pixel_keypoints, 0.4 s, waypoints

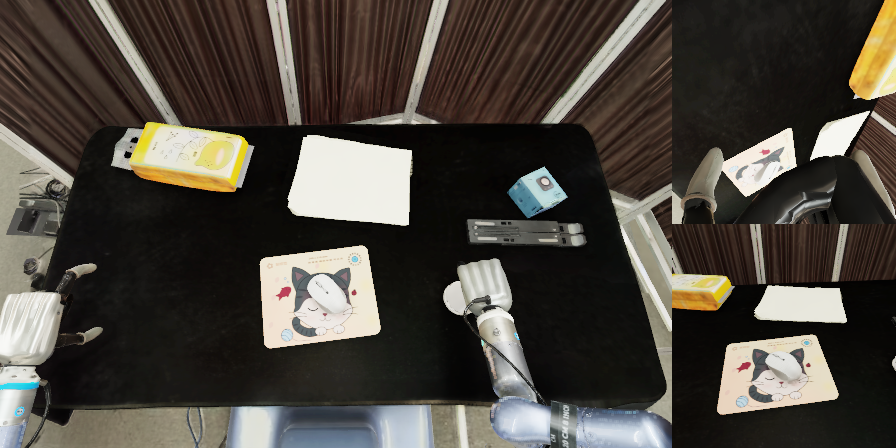R 286 143 775, 1 37 93, -19 -91 36, 76, tips -21 80 132, -33 141 142, -31 77 86, -48 80 77, -59 83 58. L -430 137 651, 45 -12 88, -1 -99 -12, 101, tips 12 72 135, 24 163 139, 27 84 83, 38 88 64, 54 84 56. Camera 854, -1 -37 -93

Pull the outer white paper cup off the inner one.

R657581500640627505629575495t502507494i500491500
